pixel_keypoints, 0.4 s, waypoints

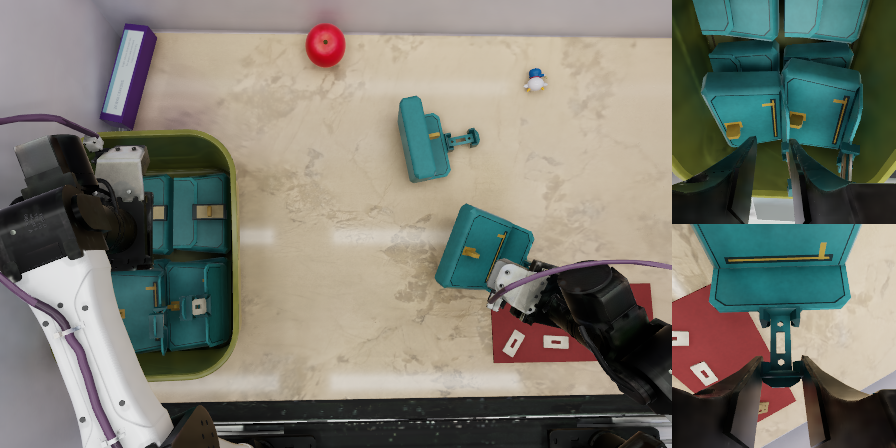R 331 92 728, -18 -29 94, 31 -92 -23, 34. L -282 47 658, -10 4 99, 99 -4 10, 22. Camera 870, 4 -12 -99

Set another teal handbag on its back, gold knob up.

R733648444694612455692594467 L270554500317549500290551500
